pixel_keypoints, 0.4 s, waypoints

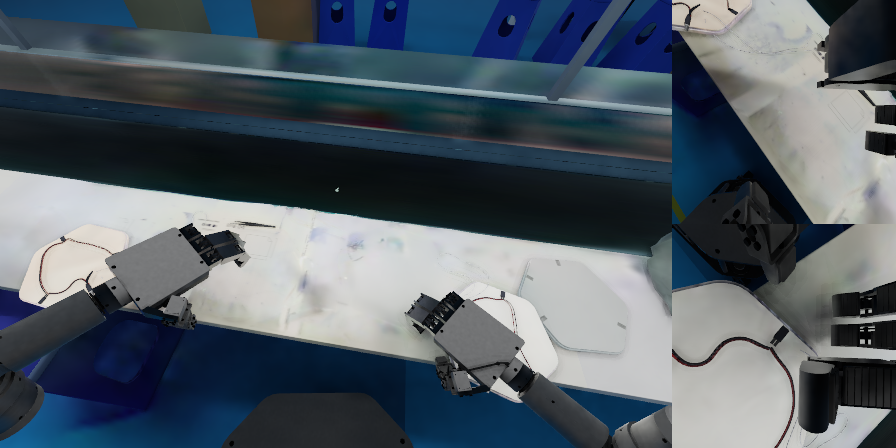R 203 242 558, -7 53 84, 20 84 -51, 50, tips -60 -62 140, -71 -120 138, -47 -137 136, -6 -90 64. L -255 120 523, -15 63 76, 26 -71 65, 124, tips -62 48 146, -90 184 128, -71 215 121, -11 105 32. Camera 623, 1 -56 -83

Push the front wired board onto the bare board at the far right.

R634660523598649520613706516t500500500i500500500m499498501r500500499 L294522550337535539291630528t500500500i500500500m500500500
